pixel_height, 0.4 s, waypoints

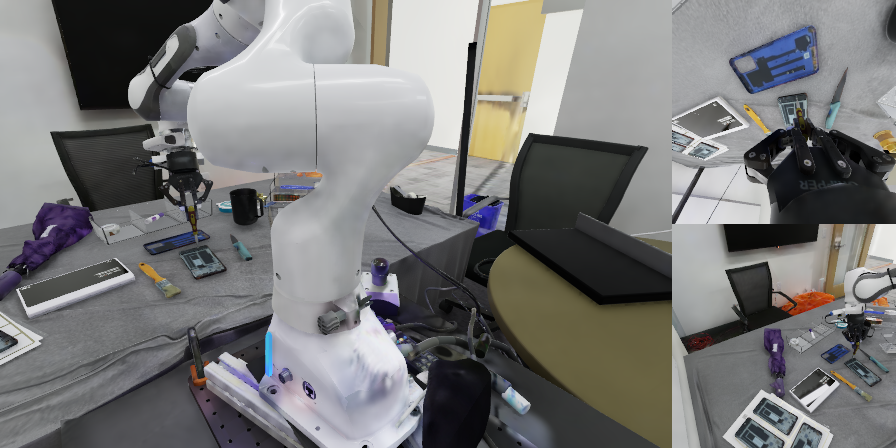R -379 331 853, 17 92 -35, 92 -2 40, 18. Camera 433, 0 38 92, 100 0 0

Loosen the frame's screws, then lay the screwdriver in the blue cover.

R190210115500501502482
